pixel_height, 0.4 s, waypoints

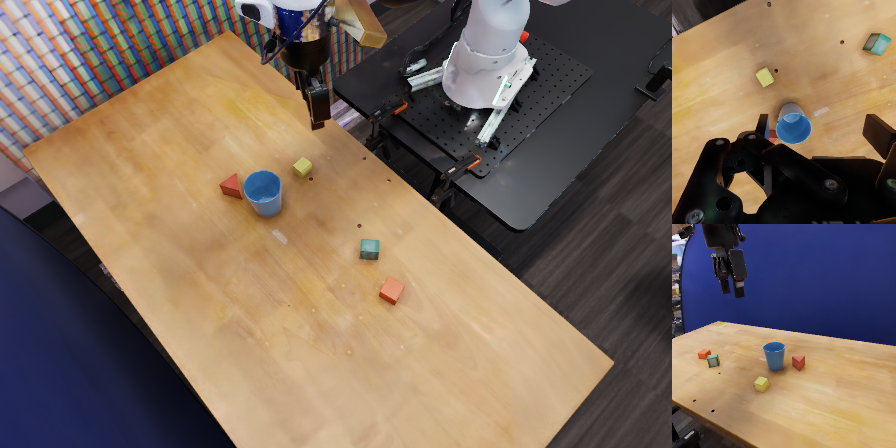R -50 584 514, -1 100 -1, 32 -1 -95, 88. Camera 861, -1 89 45, 100 1 0

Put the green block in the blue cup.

R350194154501535499500
